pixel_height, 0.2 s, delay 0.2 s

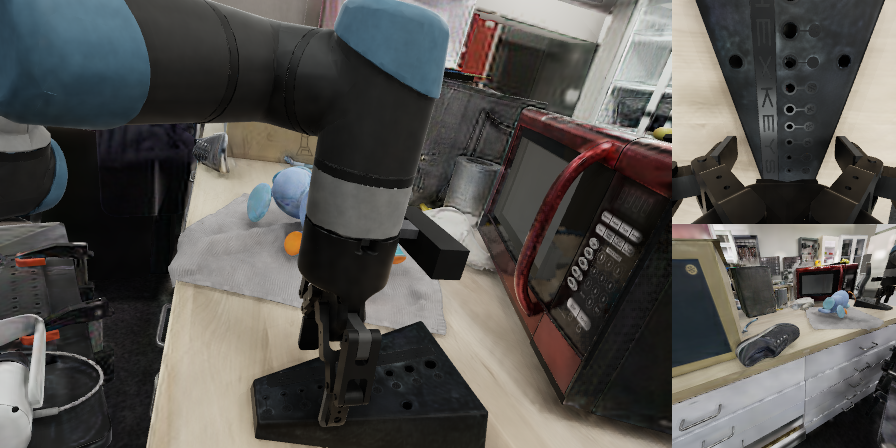R 33 262 290, 0 100 0, 27 0 -96, 85. Camera 297, 7 36 93, 98 -18 0

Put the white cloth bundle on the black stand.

R372244154502491497493
